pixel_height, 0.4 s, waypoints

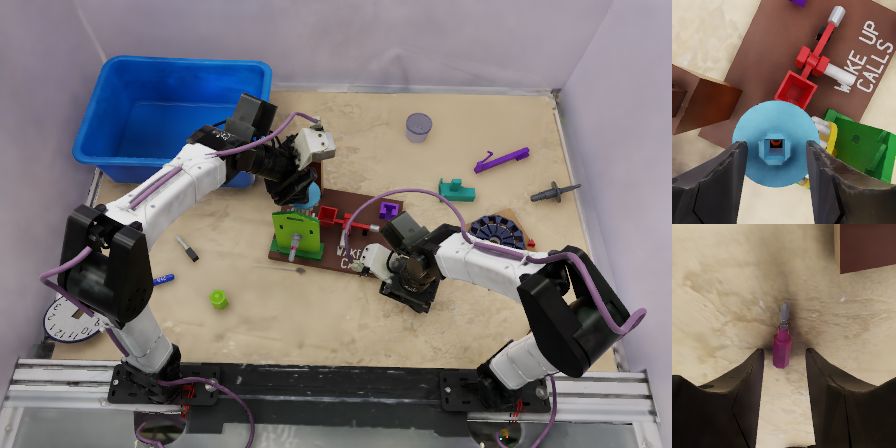R 182 947 332, -10 99 5, 37 -1 93, 30. L -53 802 509, 68 71 20, 27 1 -96, 44. Camera 963, 1 88 47, 100 -2 0

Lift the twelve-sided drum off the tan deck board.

R419300022499500499530 L302186166500500500501
